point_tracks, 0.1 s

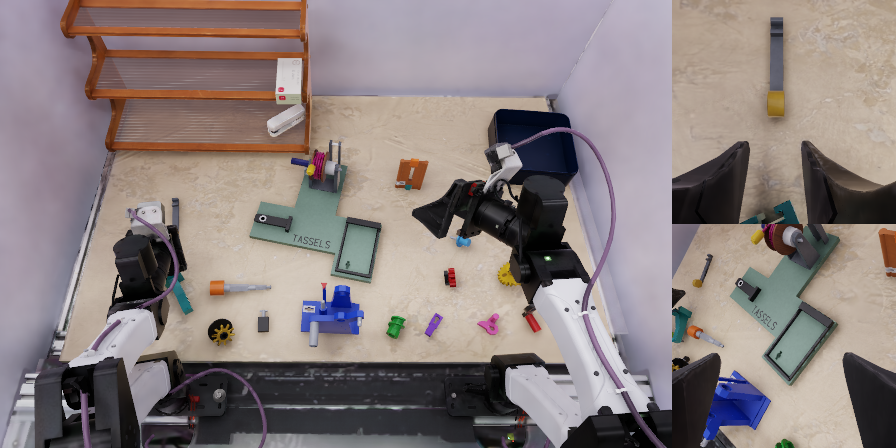R 179 -30 860, -64 -47 61, 74 -15 66, 90. L -350 44 1001, -14 -55 82, 99 -12 8, 40. Camera 966, 1 -48 -88
0: (492.8, 240.0, 0.787)
1: (417.1, 211.0, 0.824)
2: (454.0, 203.4, 0.896)
10: (157.4, 283.4, 0.902)
11: (181.7, 243.7, 1.004)
12: (152.4, 247.2, 0.998)

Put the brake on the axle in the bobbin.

0: (492.8, 240.1, 0.787)
1: (417.1, 211.1, 0.824)
2: (454.0, 203.4, 0.896)
10: (157.4, 286.6, 0.904)
11: (182.3, 247.8, 1.007)
12: (153.1, 251.4, 1.002)
